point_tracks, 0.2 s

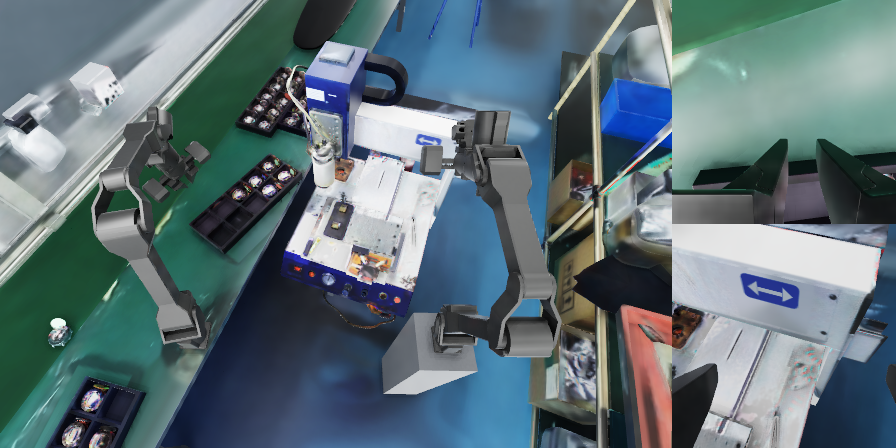R 276 -156 781, 2 -32 95, 100 2 -1, 86. L -424 -117 963, -4 32 95, 63 -73 27, 15. Camera 875, 0 -51 -86
0: (474.0, 165.0, 0.668)
1: (432.0, 156.4, 0.782)
2: (477.7, 157.2, 0.781)
10: (170.1, 162.5, 0.849)
11: (192.5, 178.9, 0.968)
12: (183.4, 187.3, 0.958)

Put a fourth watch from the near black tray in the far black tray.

0: (474.1, 164.9, 0.668)
1: (432.0, 156.4, 0.782)
2: (477.7, 157.2, 0.781)
10: (197.9, 156.7, 0.864)
11: (217.3, 173.3, 0.983)
12: (208.4, 181.3, 0.974)
